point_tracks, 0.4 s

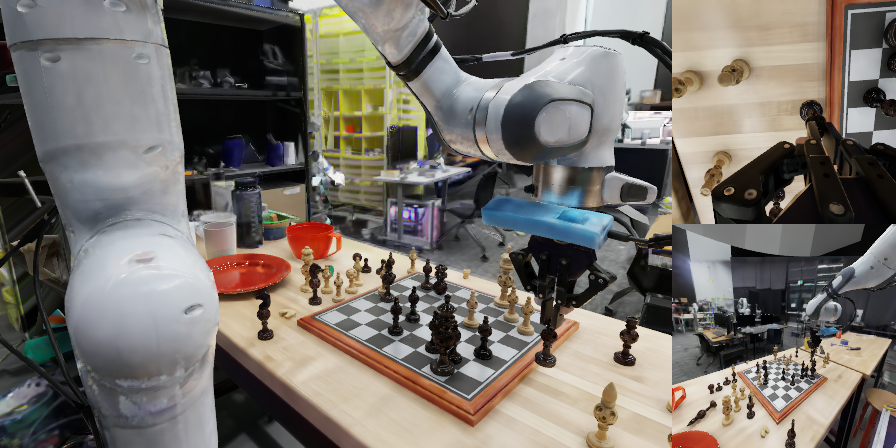R 296 128 575, 1 96 27, -61 -21 77, 8. Camera 395, -1 -97 -25
0: (563.3, 234.0, 0.542)
1: (562.0, 321.3, 0.564)
2: (541.6, 313.6, 0.586)

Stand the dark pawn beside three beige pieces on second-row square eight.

0: (508.5, 228.1, 0.562)
1: (506.9, 312.6, 0.584)
2: (494.5, 307.2, 0.601)
